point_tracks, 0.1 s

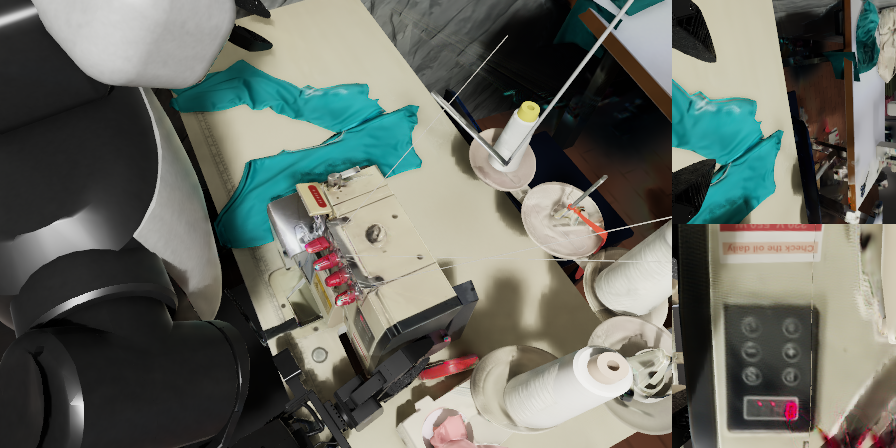R 146 184 735, 82 -54 20, -10 -47 -88, 91. L -124 -384 989, 82 23 52, 11 83 -54, 92. Camera 834, 0 -51 -86
0: (369.1, 396.2, 0.712)
1: (431.0, 355.5, 0.784)
2: (436.4, 337.1, 0.687)
10: (217.7, 5.4, 0.926)
11: (275.5, 50.9, 0.959)
12: (273.0, 16.0, 1.019)

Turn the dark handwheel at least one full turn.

0: (369.1, 396.0, 0.712)
1: (431.1, 355.1, 0.782)
2: (436.3, 337.2, 0.688)
